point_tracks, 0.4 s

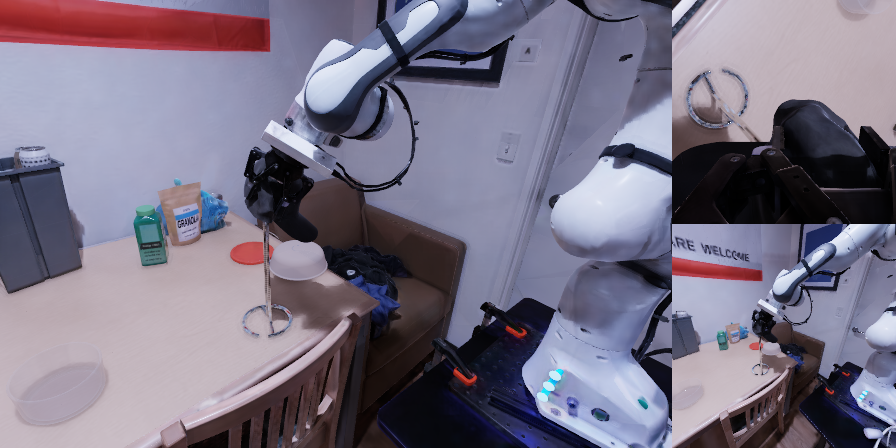R -153 -45 749, -52 77 38, -85 -47 -21, 58. Camera 664, 6 -91 -42
0: (290.4, 154.7, 0.704)
1: (280.1, 211.5, 0.758)
2: (246.7, 193.5, 0.741)

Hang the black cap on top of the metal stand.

0: (280.8, 156.0, 0.698)
1: (261.9, 208.7, 0.746)
2: (244.6, 199.2, 0.737)
